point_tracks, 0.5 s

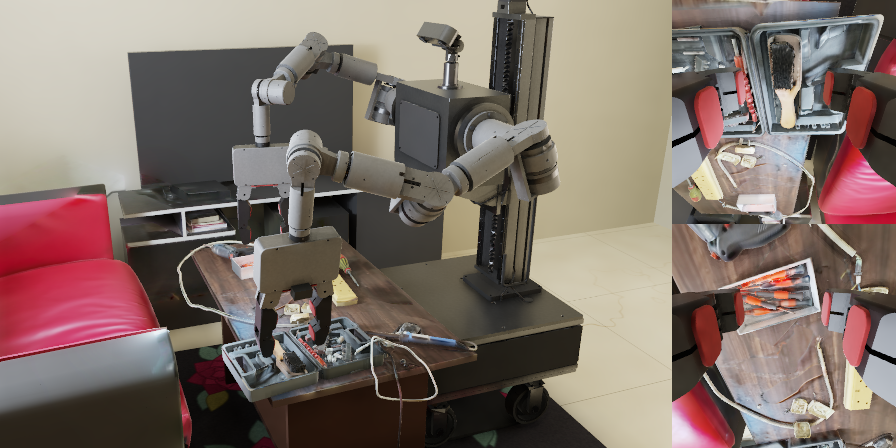R -214 39 2113, 1 94 35, 99 -6 16, 106. L -99 264 1552, -9 83 54, -93 12 -34, 106. Camera 870, 0 -94 -34
0: (264.5, 199.6, 2.071)
1: (245.5, 238.1, 2.103)
2: (286.6, 235.3, 2.123)
10: (295.0, 300.1, 1.487)
11: (264.8, 346.2, 1.531)
12: (318.3, 336.5, 1.573)

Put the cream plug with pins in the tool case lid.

10: (294.8, 291.8, 1.481)
11: (264.6, 338.4, 1.525)
12: (318.2, 328.6, 1.567)
